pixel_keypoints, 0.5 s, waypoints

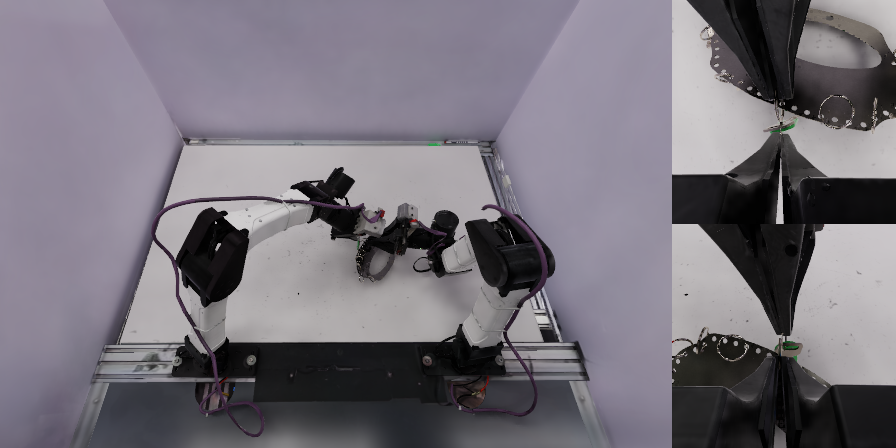R 100 44 863, -99 -11 11, 15 -84 52, 2. L 58 37 865, 67 44 60, -26 89 -37, 3. Camera 854, 0 -52 -86

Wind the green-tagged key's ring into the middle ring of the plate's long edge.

R580531502536527505536521500 L491491500520524501522517498
